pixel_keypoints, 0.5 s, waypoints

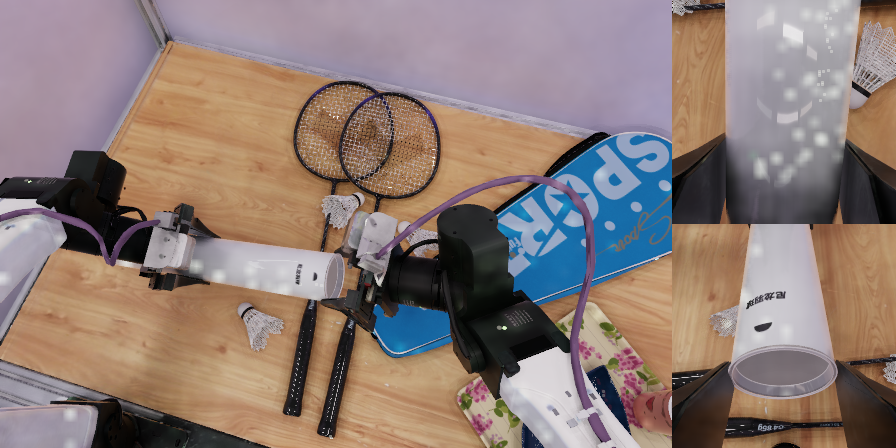R 1 71 569, -91 -10 40, 26 -89 38, 65. L -195 54 658, 84 26 48, -17 96 -22, 64. Camera 745, 0 -37 -93

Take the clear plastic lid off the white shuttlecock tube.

R649617445546618462554569437 L269519526349568530356527516
